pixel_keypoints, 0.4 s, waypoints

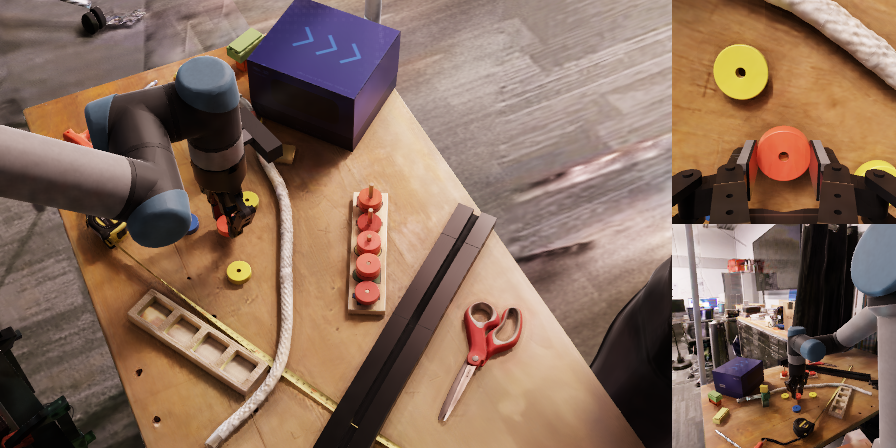R -163 -8 1427, 0 60 80, 62 63 -47, 33. Camera 1181, 0 -59 -81

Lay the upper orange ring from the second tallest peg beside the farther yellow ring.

R386420504388490498396504509
